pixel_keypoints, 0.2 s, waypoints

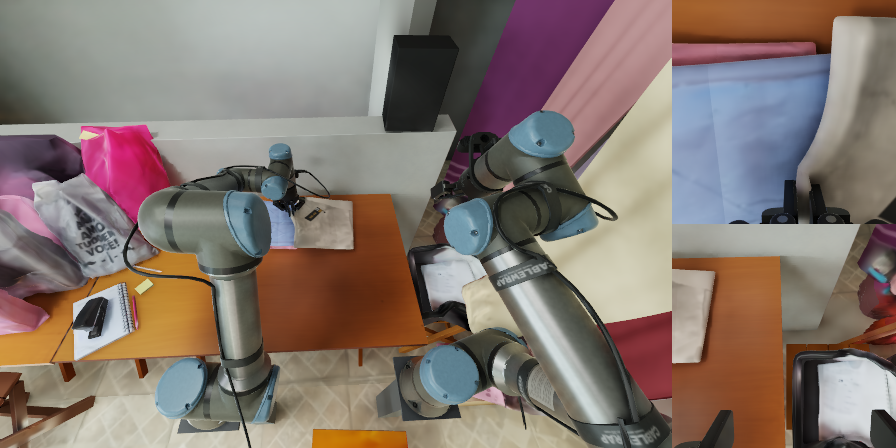R 307 -64 703, -2 22 97, 100 -1 3, 88. L -187 -45 1123, 0 62 79, 100 -6 4, 10. Camera 919, 0 -62 -78

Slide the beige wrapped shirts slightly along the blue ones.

R640439500594464500636464500 L451453496457484496453483496
